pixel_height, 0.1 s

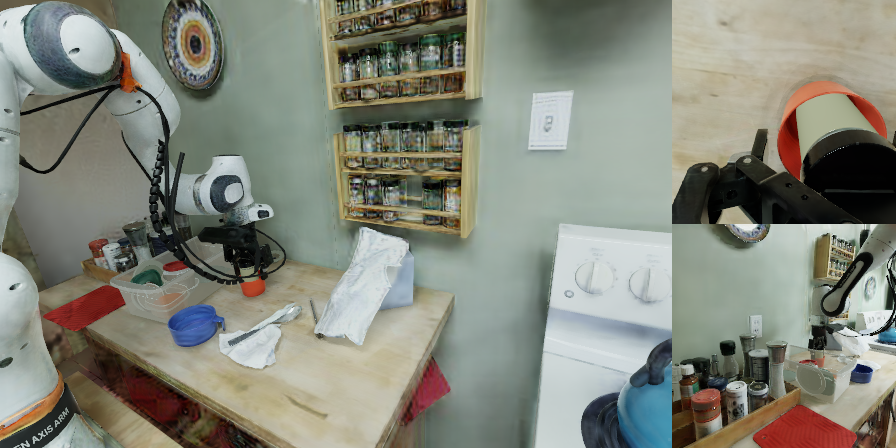R -280 454 881, 0 100 0, -91 0 42, 88. Camera 502, -3 34 94, 100 9 0

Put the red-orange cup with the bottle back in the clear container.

R252278047500500500460
